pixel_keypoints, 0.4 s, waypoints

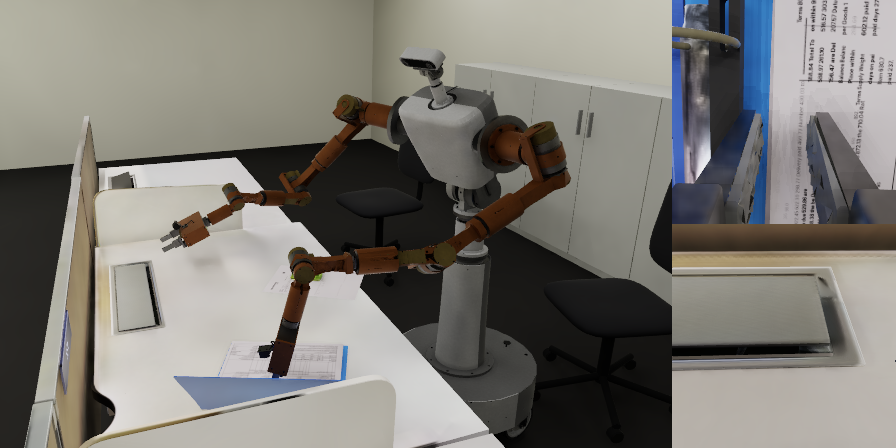R -588 68 2076, -87 48 -14, -33 -33 89, 83. L -143 363 1411, -26 90 34, 5 -34 94, 15. Base. Camera 858, 0 -94 -34

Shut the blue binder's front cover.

R362504500332538497330521501 L452646494442698508438725480 B500500498
